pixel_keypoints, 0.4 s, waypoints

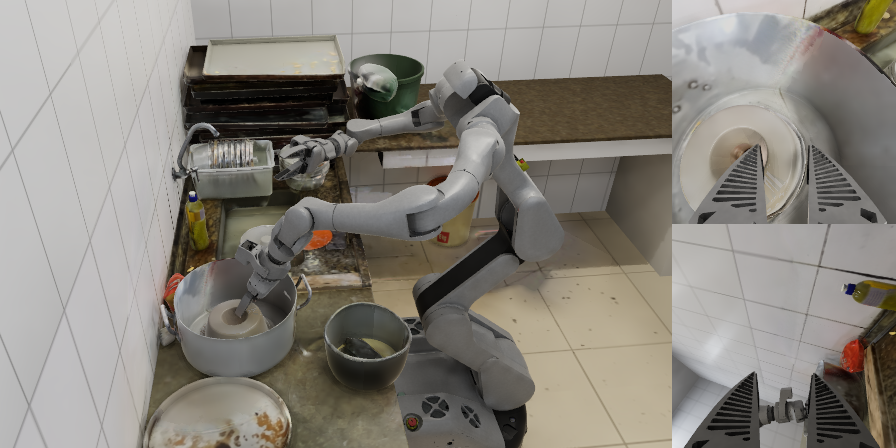R -170 -179 1984, -58 32 -75, -28 79 55, 69. L -243 221 1734, -41 60 69, 48 -50 72, 60. Camera 1254, 0 -83 -56

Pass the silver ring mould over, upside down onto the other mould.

R470401500449395499443434501 L426577493421599495402628491
